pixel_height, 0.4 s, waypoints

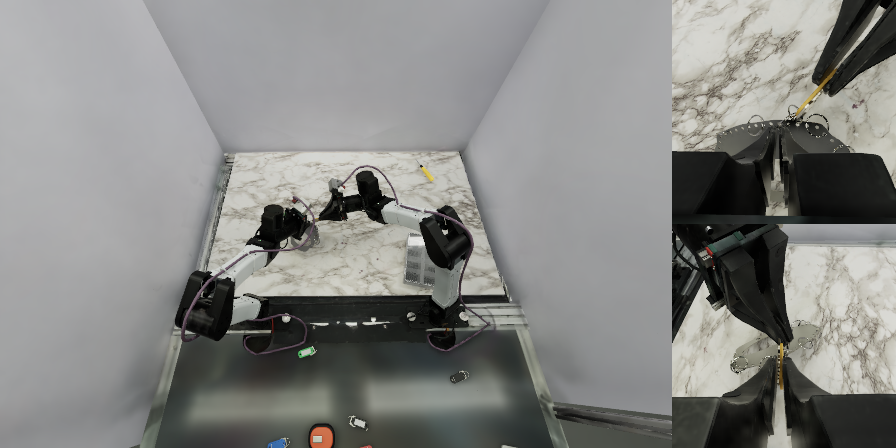R -46 798 491, -98 19 -11, -11 3 99, 4. L -103 840 487, 58 41 70, 77 -1 -64, 2. Camera 952, 0 87 50, 100 0 0

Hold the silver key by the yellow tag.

R322216150489501498496 L308222113502503506498
